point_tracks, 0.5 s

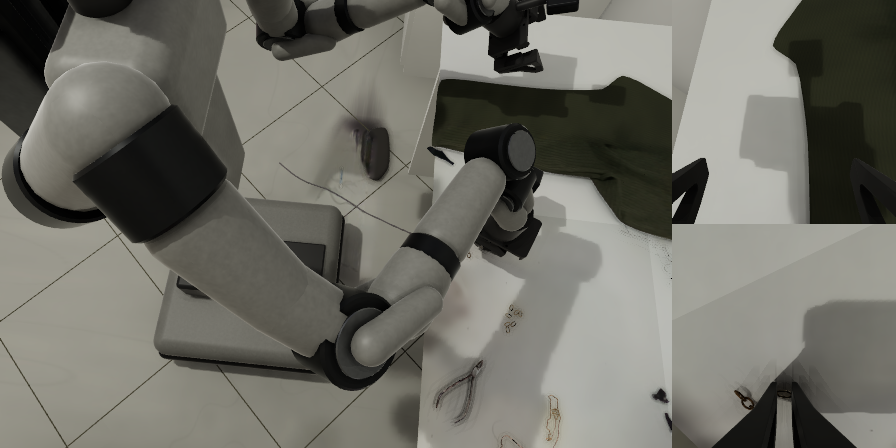R 241 30 768, 0 35 94, 85 49 -18, 9. L 340 -306 794, 78 17 60, -11 98 -14, 90. Base. Camera 739, 0 -36 -93
0: (509.2, 215.4, 0.655)
1: (475.6, 238.1, 0.770)
2: (491.7, 246.8, 0.765)
10: (496.9, 11.2, 0.722)
11: (535.8, 73.2, 0.787)
12: (539.1, 12.7, 0.802)
base: (0.000, 0.000, 0.000)

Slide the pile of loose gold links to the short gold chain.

0: (507.5, 212.4, 0.654)
1: (476.0, 236.0, 0.769)
2: (488.8, 242.8, 0.765)
10: (496.9, 11.2, 0.722)
11: (535.9, 73.1, 0.787)
12: (539.1, 12.7, 0.802)
base: (0.000, 0.000, -0.001)
